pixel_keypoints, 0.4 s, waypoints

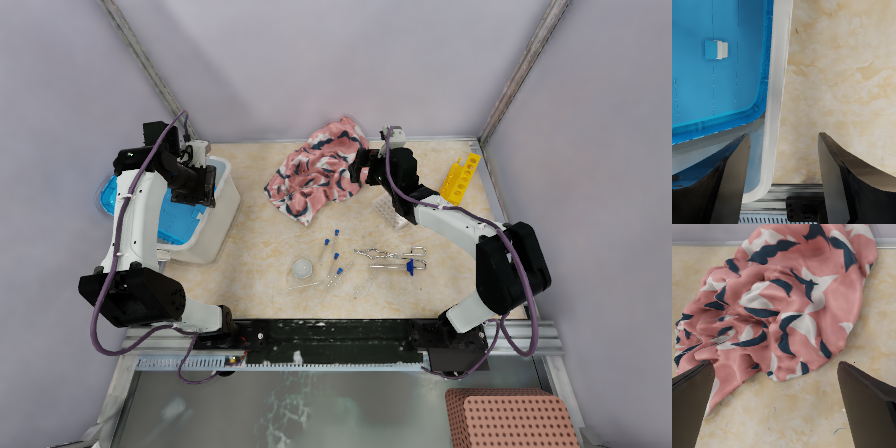R 87 -170 829, -36 -63 69, 92 -12 37, 89. L -359 -61 759, -1 6 100, 99 10 1, 49. Camera 859, -3 -48 -87

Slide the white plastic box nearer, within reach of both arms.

L336459519374484506353479515
